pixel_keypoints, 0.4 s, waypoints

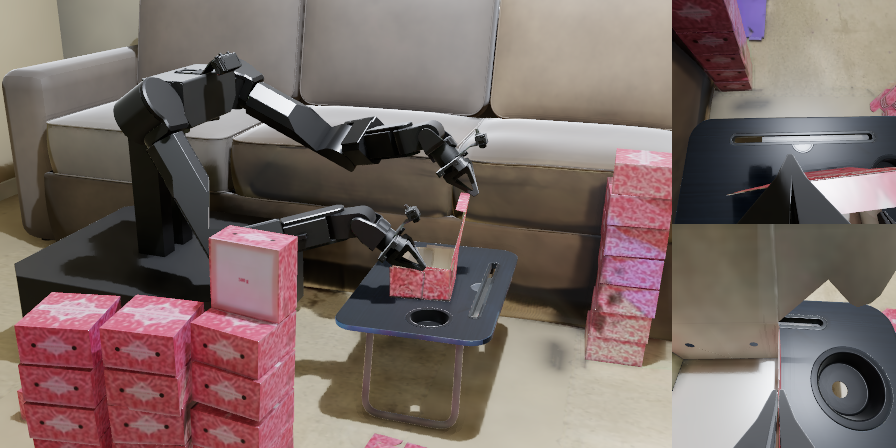R 195 96 1763, 80 60 1, -24 33 -91, 2. L 327 -78 1818, 61 79 3, -34 30 -89, 0. Camera 1029, 0 -94 -34

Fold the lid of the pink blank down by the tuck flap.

R544515500585561498583565502 L595396508625458510626454510
